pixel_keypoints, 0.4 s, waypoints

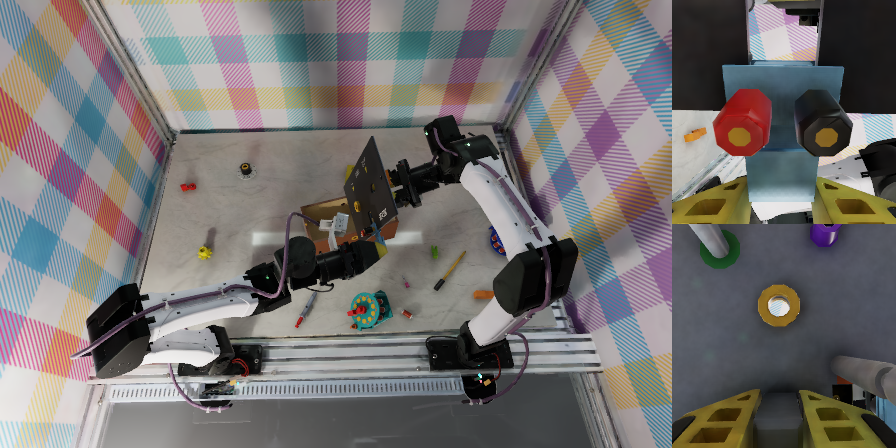R 82 -59 788, -91 32 27, 27 94 -20, 18. L 90 59 758, 95 -23 22, 15 -28 -95, 29. Camera 959, -1 -49 -87

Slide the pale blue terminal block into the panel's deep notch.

R593429500537452498540465502 L486553504542529525539532489
